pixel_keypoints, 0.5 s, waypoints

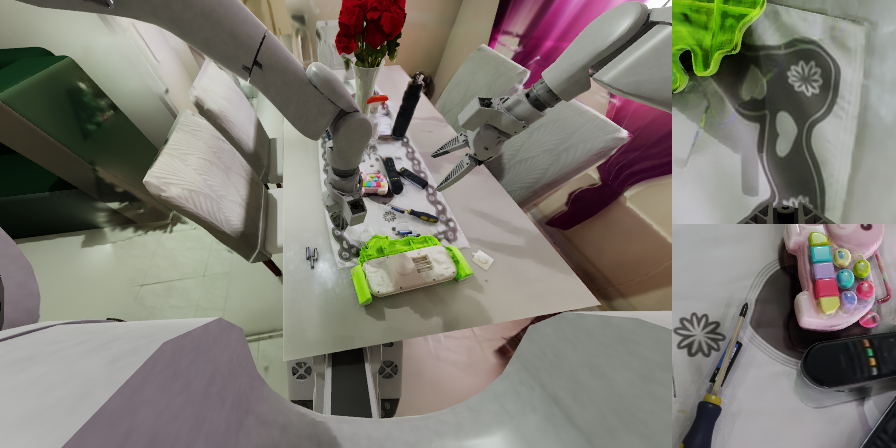R 314 -163 583, -34 34 88, 11 -91 40, 119. L 18 7 611, 0 53 85, -94 30 -19, 8. Base. Head 0 58. Camera 588, -1 -52 -85

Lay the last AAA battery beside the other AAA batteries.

R638380501603451497598395504 L468511404470541424476540418 B500500501
